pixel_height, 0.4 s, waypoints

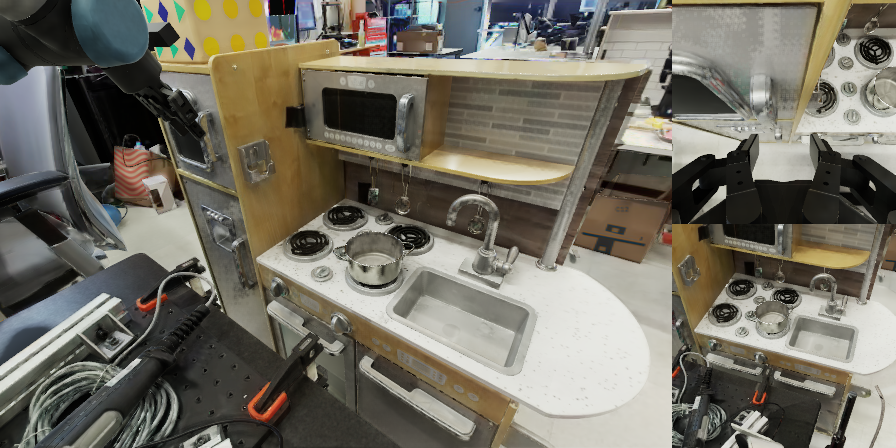R -290 170 624, 29 88 37, 79 0 -61, 48. Camera 578, -3 54 84, 100 5 0

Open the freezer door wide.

R189126409500500500501
